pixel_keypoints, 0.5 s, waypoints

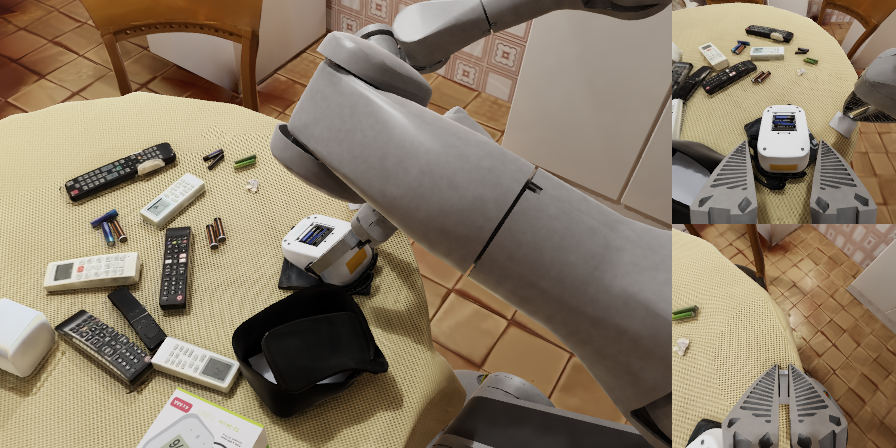R 40 -81 1205, -6 45 89, 98 -16 15, 15. L 8 29 1047, -41 36 84, 58 -61 55, 119. Camera 865, 0 -66 -75

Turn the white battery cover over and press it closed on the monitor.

R529365483514422485529419484 L544464476533469481482552476
